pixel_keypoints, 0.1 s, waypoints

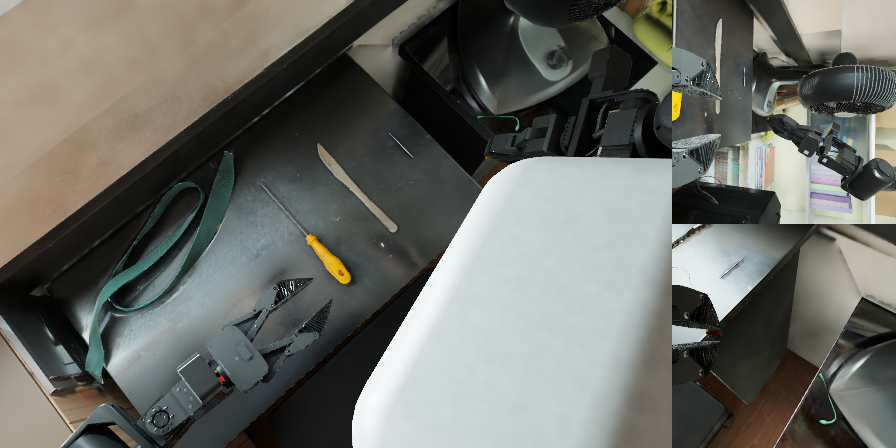R 264 -119 883, -40 -3 92, 86 32 39, 10. L -27 100 747, 74 -59 33, 66 73 -19, 35. Camera 877, 0 -24 -97

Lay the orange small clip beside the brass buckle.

R649429489575445450584450457 L414690501493625501469585500
